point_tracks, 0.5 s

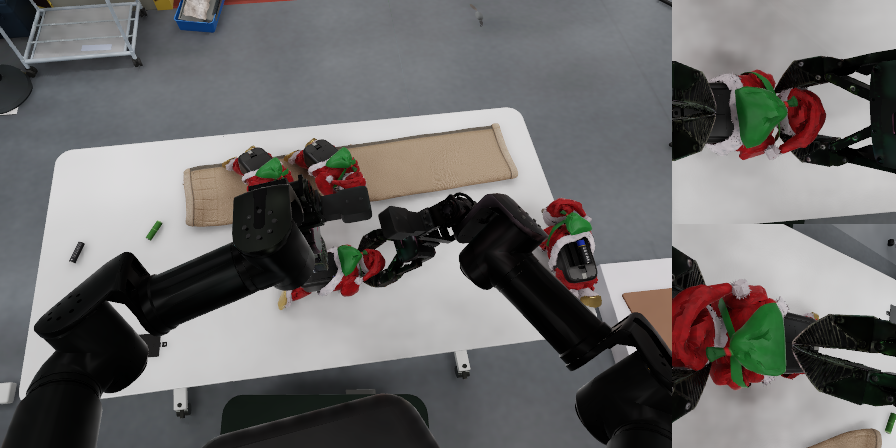R 56 92 905, -64 43 63, -21 -89 39, 48. L -26 75 852, 23 45 86, 12 87 -48, 0. Camera 922, 1 -41 -91
0: (405.2, 244.8, 0.828)
1: (366.6, 283.4, 0.891)
2: (358.8, 252.9, 0.918)
10: (305.1, 236.6, 0.749)
11: (323.6, 266.9, 0.848)
12: (322.5, 257.6, 0.857)

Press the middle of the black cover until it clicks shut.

0: (405.2, 244.9, 0.829)
1: (364.0, 273.6, 0.900)
2: (361.2, 262.4, 0.910)
10: (307.5, 241.8, 0.766)
11: (325.3, 271.0, 0.865)
12: (324.2, 261.8, 0.875)
